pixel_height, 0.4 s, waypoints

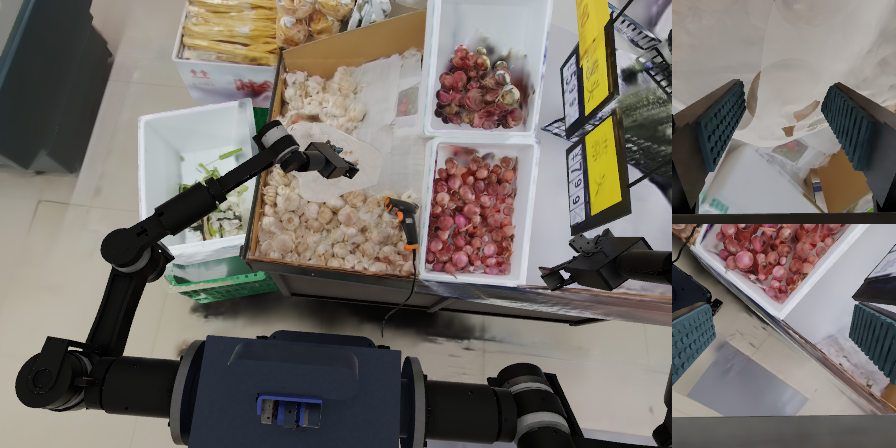R 470 842 212, 3 96 29, 81 -20 55, 84. L 45 1108 572, 37 82 45, -70 -8 71, 54. Camera 1295, 1 95 32, 100 -1 0

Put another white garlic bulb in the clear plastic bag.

L347161164500500500495
